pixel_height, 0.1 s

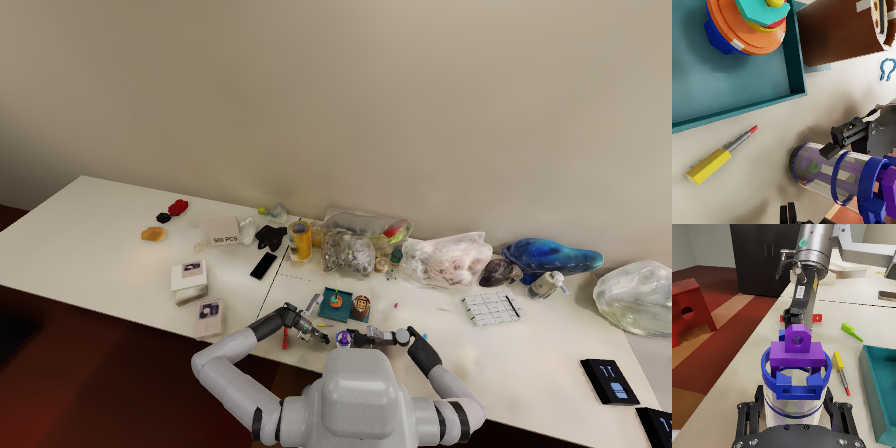R 64 1208 344, -97 26 0, 0 0 100, 62. L -14 1225 346, 61 76 -19, 70 -64 -31, 0. Camera 1269, 2 76 65, 100 -2 0

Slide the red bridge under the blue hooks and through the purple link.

R345342056500500500489 L328342044500500500500
